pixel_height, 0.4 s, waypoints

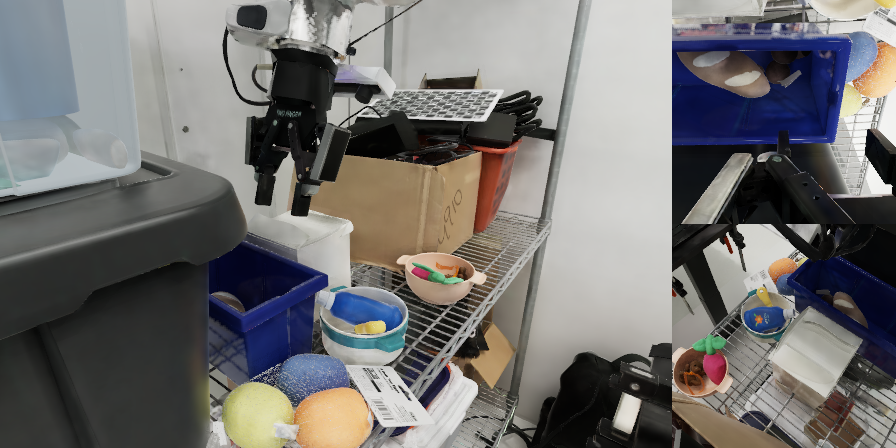R -66 146 444, -19 96 -23, 75 0 -66, 60. Camera 380, 0 36 93, 100 1 0

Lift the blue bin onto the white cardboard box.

R283282152492501506501
